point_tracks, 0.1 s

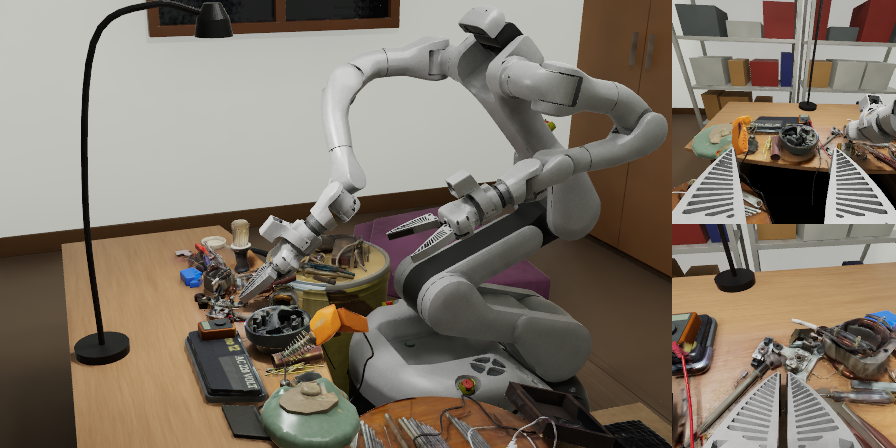R -227 180 1915, -70 71 11, -19 -33 92, 7. L 149 49 1707, -88 45 -15, -33 -35 88, 119. Camera 864, 0 -94 -34
0: (278.3, 262.5, 1.902)
1: (245.5, 298.5, 1.903)
2: (244.6, 294.0, 1.927)
10: (449.4, 221.7, 1.725)
11: (390.9, 234.9, 1.768)
12: (416.5, 258.2, 1.646)

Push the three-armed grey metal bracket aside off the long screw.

0: (277.9, 264.7, 1.905)
1: (245.4, 300.8, 1.907)
2: (244.5, 296.3, 1.931)
